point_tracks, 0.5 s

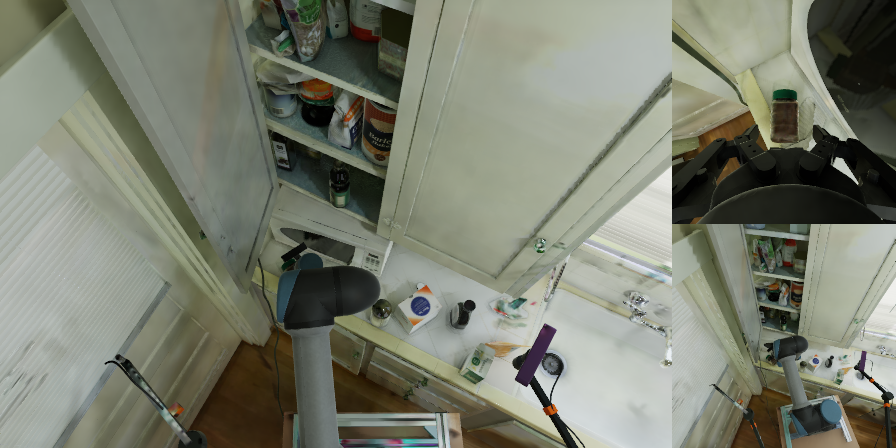R -136 178 1703, -21 18 96, 81 -52 27, 85. Camera 1729, 0 -45 -89
0: (303.6, 269.1, 1.588)
1: (287.3, 279.8, 1.689)
2: (310.8, 264.3, 1.718)

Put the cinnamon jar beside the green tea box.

0: (299.6, 271.0, 1.674)
1: (284.3, 281.0, 1.775)
2: (306.8, 266.3, 1.803)
